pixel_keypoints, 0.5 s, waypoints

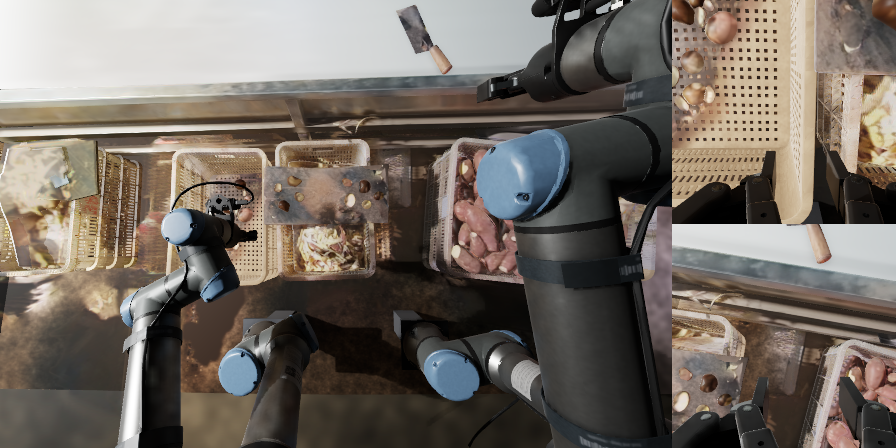R 299 -245 458, -3 -28 96, 98 -19 -3, 50. L -291 45 785, 4 13 99, 100 -4 -3, 36. Camera 1171, -3 -12 -99

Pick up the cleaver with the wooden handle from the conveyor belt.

R663174769610233708640216713 L392516500418520500402521500
